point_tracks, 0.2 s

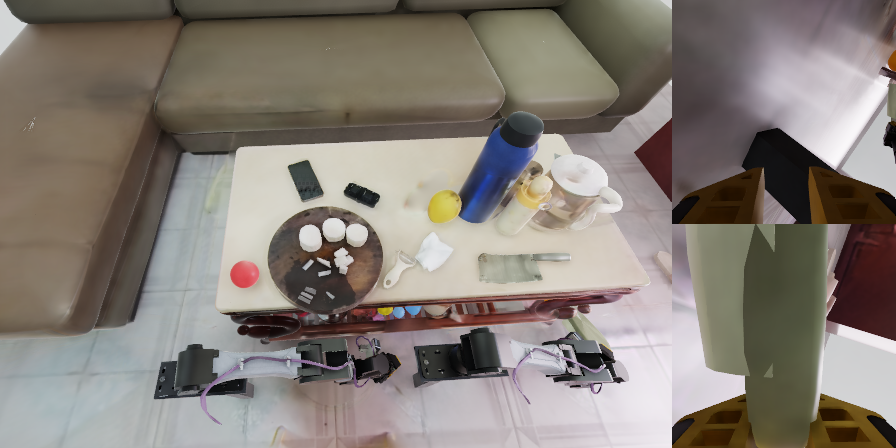R 898 432 1082, 77 -19 61, 25 -79 -57, 16. L 209 499 1124, 78 18 60, 48 -78 -39, 19. Camera 1290, 0 -53 -85
0: (590.3, 367.9, 1.010)
1: (596.8, 354.3, 1.092)
2: (604.5, 348.3, 1.072)
10: (371.2, 368.8, 1.051)
11: (398.5, 362.3, 1.116)
12: (392.4, 369.0, 1.131)

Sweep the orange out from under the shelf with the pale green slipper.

0: (600.0, 369.5, 0.990)
1: (610.3, 352.9, 1.062)
2: (614.7, 349.6, 1.049)
10: (371.2, 368.8, 1.051)
11: (398.5, 362.3, 1.116)
12: (392.5, 369.0, 1.131)
